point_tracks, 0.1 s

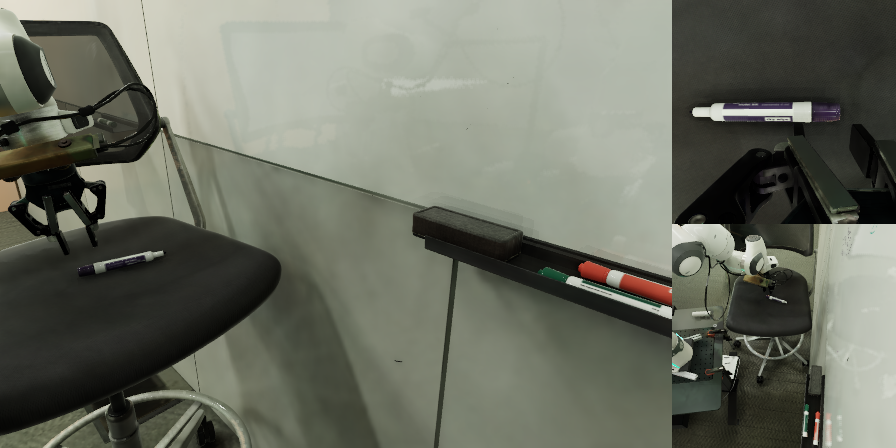R -423 31 743, 13 90 42, -89 30 -35, 40. Camera 336, -1 -93 -37
0: (50.0, 174.1, 0.692)
1: (98.5, 237.3, 0.753)
2: (59.1, 248.6, 0.732)

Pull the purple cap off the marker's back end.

0: (47.3, 170.5, 0.684)
1: (98.2, 233.4, 0.747)
2: (58.5, 245.9, 0.725)
